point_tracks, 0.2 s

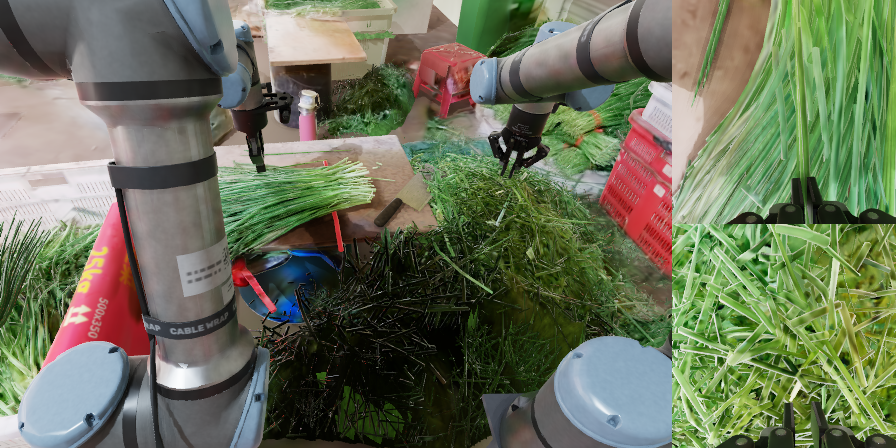R 410 -125 941, -1 72 69, 83 39 -40, 15. L -183 -140 961, 5 71 70, 16 69 -71, 7. Camera 658, 0 -72 -69
0: (524.8, 126.3, 0.858)
1: (500.6, 168.9, 0.948)
2: (515.4, 173.9, 0.934)
10: (251.1, 122.7, 0.878)
11: (260.9, 169.9, 0.952)
12: (260.6, 163.5, 0.971)

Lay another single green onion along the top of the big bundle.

0: (524.8, 126.4, 0.858)
1: (500.7, 169.0, 0.948)
2: (515.3, 173.9, 0.934)
10: (253.1, 138.8, 0.849)
11: (264.5, 185.8, 0.924)
12: (264.1, 179.1, 0.943)
